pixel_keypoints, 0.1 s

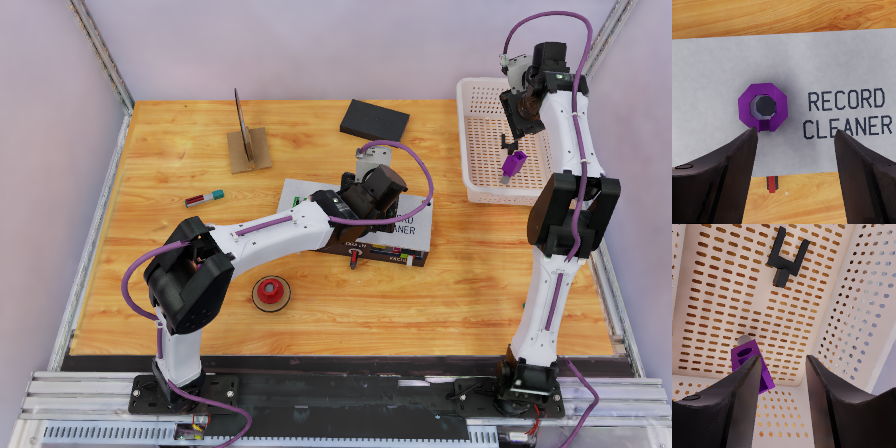R 417 -208 1069, 11 -5 99, 94 -32 -12, 34. L 73 -25 983, 23 -28 93, 97 16 -19, 59. Camera 974, 0 -50 -87

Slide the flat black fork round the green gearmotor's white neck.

R697355548671370542692362543 L518507497541486503507478496
